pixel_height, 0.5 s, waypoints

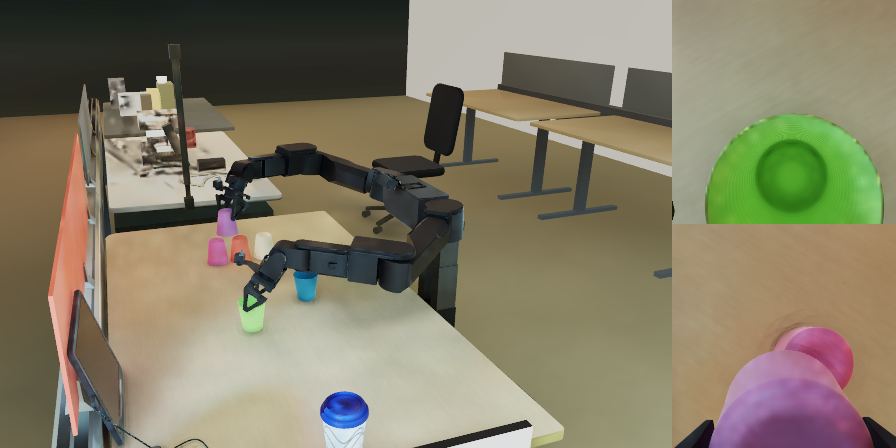R -381 705 2019, -31 86 -40, -80 0 60, 62. L -233 783 1531, -51 86 8, 18 1 98, 98. Base. Camera 878, 0 34 94, 100 0 0

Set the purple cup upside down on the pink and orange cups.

R227219162500500500495 L250303085500500500502 B500500500
